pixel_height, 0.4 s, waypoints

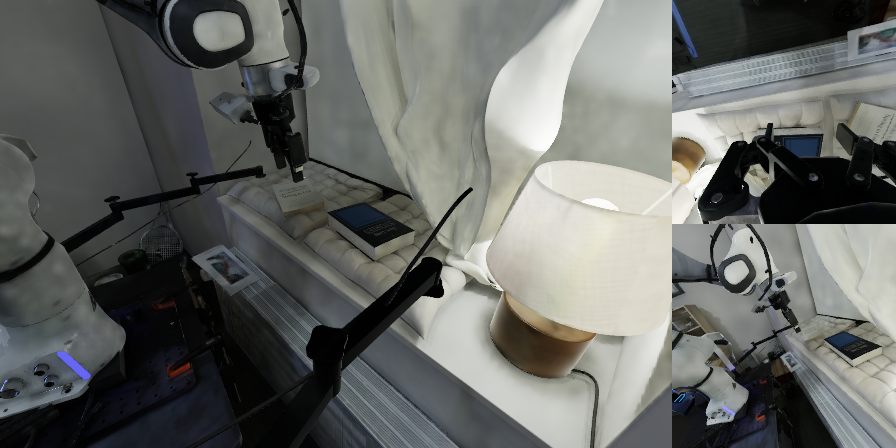R -100 244 603, 12 99 10, -53 -3 85, 81. Camera 537, 0 52 85, 100 0 0

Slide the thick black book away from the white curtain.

R314181263507498486494
